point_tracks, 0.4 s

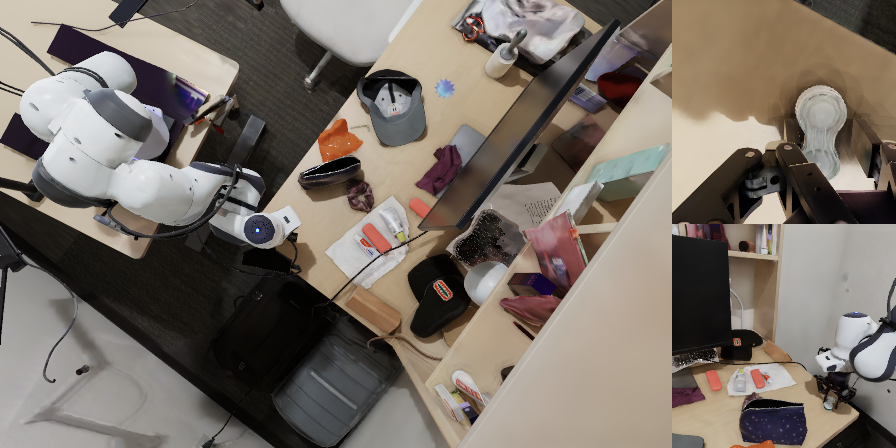R -181 32 1348, 0 5 100, -98 -20 1, 41. Camera 1360, 0 -5 -100
0: (272.3, 233.0, 1.229)
1: (287.5, 236.2, 1.348)
2: (268.4, 232.3, 1.349)

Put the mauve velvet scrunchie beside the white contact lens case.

0: (272.3, 233.0, 1.224)
1: (287.5, 236.5, 1.343)
2: (268.3, 232.5, 1.344)
